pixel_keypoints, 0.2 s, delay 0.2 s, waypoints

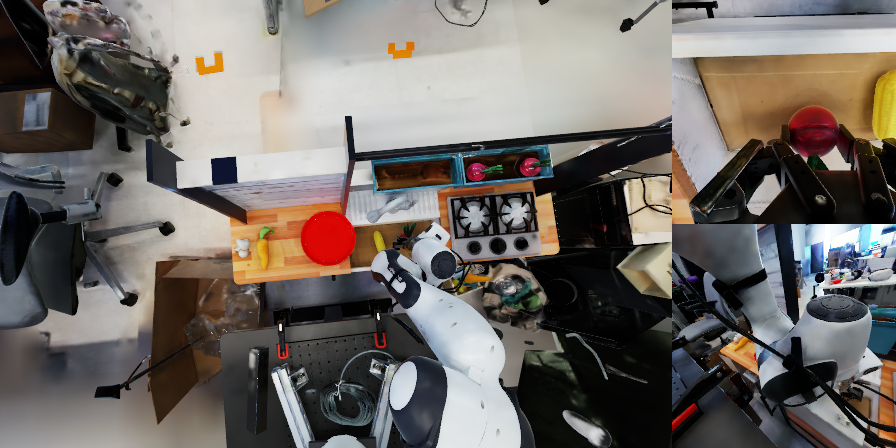R 252 53 1081, -4 -15 99, -100 7 -3, 50. Camera 1143, 0 -9 -100

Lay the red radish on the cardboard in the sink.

R582533514576522512568523514
